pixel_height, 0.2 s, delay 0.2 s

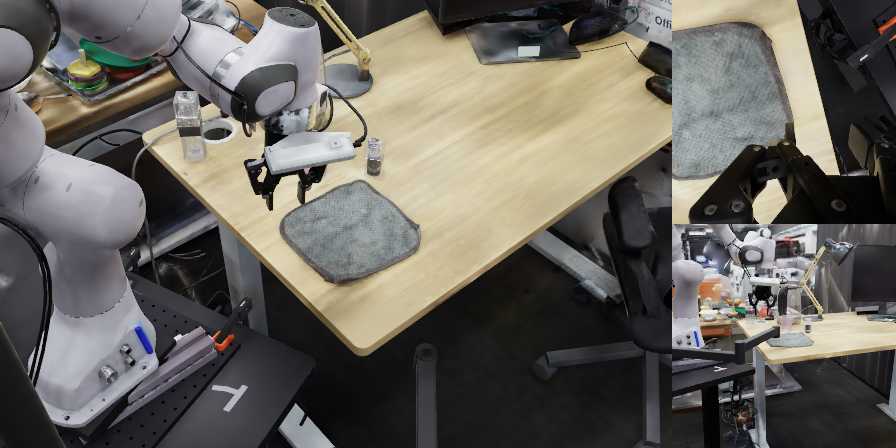R -86 828 894, -8 100 -2, -93 -8 -37, 53. Camera 976, 0 70 71, 100 0 0

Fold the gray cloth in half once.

R301227087502474493500
